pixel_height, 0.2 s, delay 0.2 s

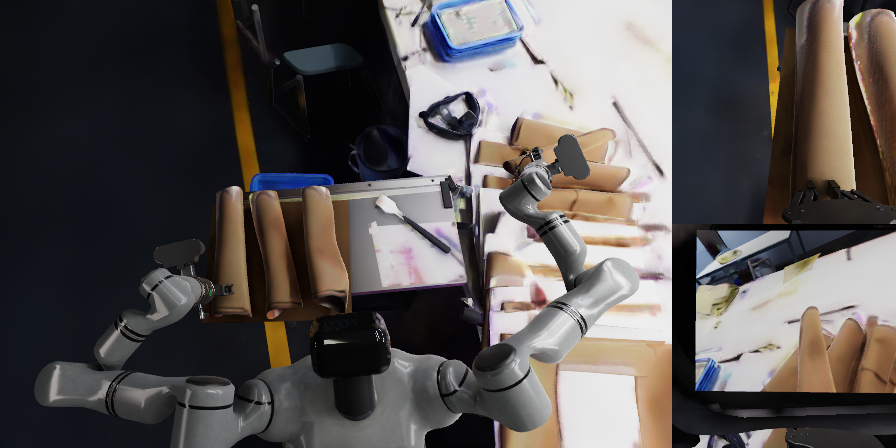R 508 1002 559, 47 68 57, 40 41 -82, 51. L -299 1068 245, 3 98 21, 99 -5 13, 19. Camera 1139, -2 93 37, 100 2 0

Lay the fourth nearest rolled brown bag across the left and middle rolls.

R494143148500457500460 L222292071500500500501
